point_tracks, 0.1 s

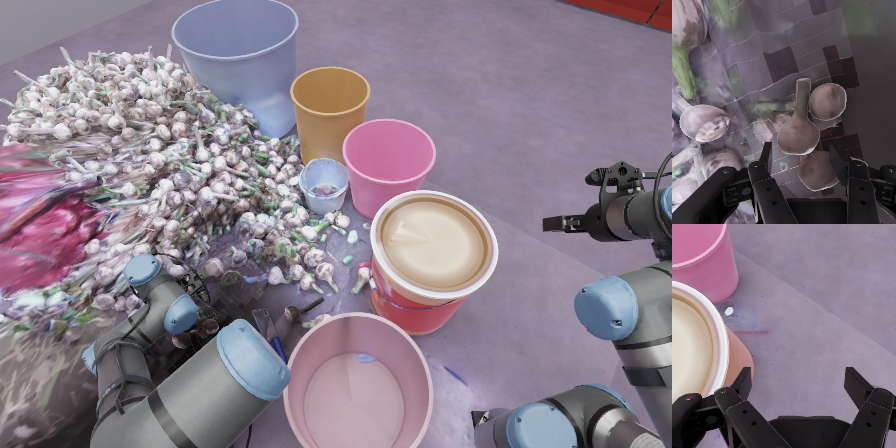R 499 7 780, 2 9 100, 100 1 -2, 87. L -434 277 1053, 1 57 82, 56 68 -48, 57. Camera 1083, -1 -57 -82
0: (605.3, 221.9, 0.661)
1: (540.3, 227.0, 0.781)
2: (590.5, 227.4, 0.779)
10: (172.6, 302.3, 0.955)
11: (192.9, 329.2, 1.035)
12: (183.3, 308.1, 1.072)

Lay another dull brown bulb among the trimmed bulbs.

10: (174.8, 304.9, 0.966)
11: (195.2, 332.2, 1.045)
12: (184.8, 309.4, 1.085)
